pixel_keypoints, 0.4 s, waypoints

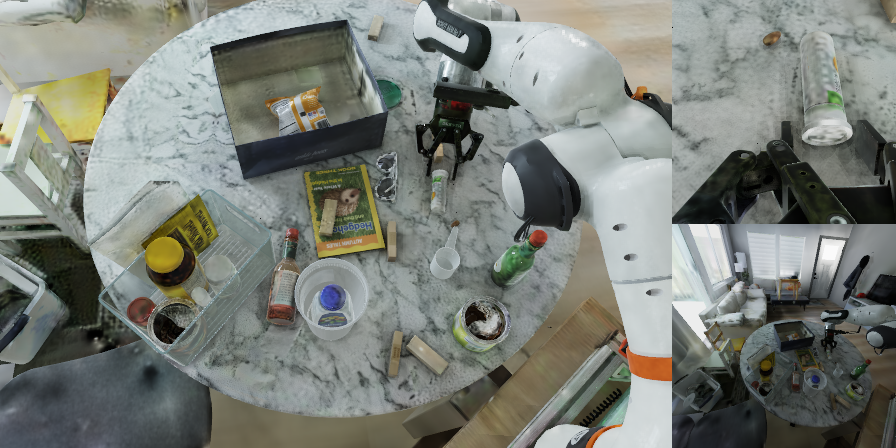R 218 -105 991, -14 96 24, -99 -15 2, 49. Camera 848, 3 -45 -89

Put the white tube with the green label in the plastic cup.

R614336499621428499586420499
